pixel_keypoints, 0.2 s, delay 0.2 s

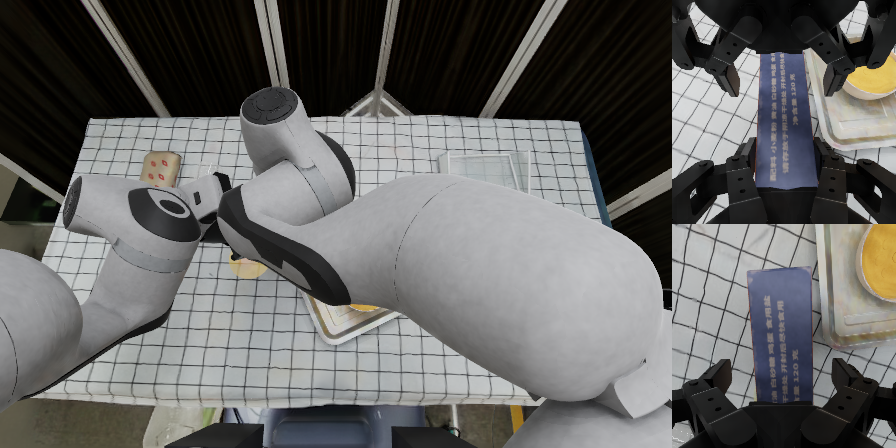R -85 -12 736, -2 40 92, 32 87 -38, 85. L -148 10 725, 57 12 81, 33 88 -35, 45. Camera 833, 1 -37 -93

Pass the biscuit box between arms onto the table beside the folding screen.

R453451505453460506468529503 L374496492429525494422486491
